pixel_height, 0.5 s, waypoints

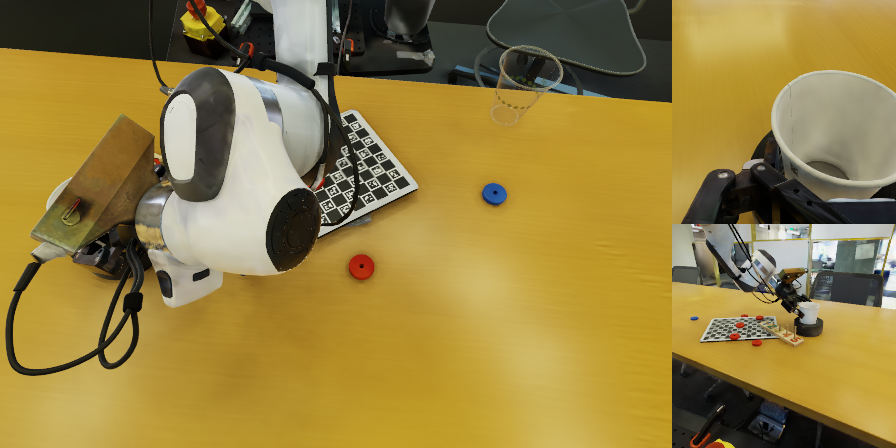R -309 464 243, -82 49 30, 34 -1 94, 75. Camera 543, 1 90 45, 100 -1 0

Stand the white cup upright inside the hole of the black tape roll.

R101221069499498499499
